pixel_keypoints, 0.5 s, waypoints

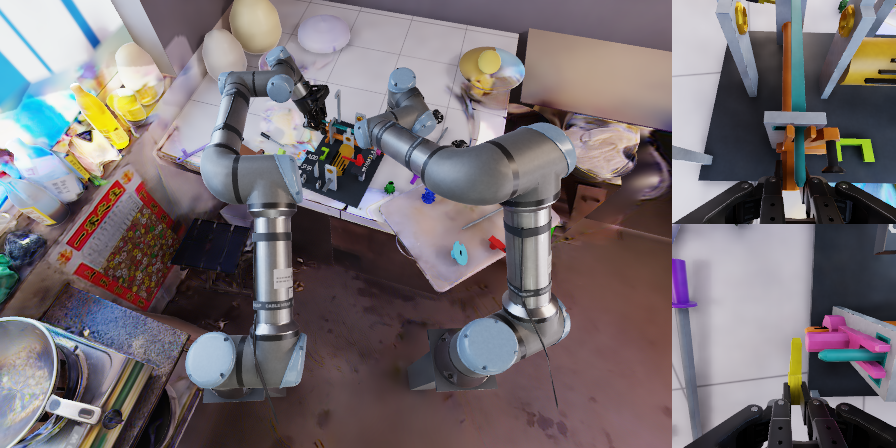R 213 -305 1294, 10 30 95, -90 -37 21, 13. L -43 -346 1336, 46 57 68, -42 81 -40, 18. Camera 1068, -2 -47 -89

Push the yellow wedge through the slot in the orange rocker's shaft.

R559343503559373503555371501 L472322499487363502490357497
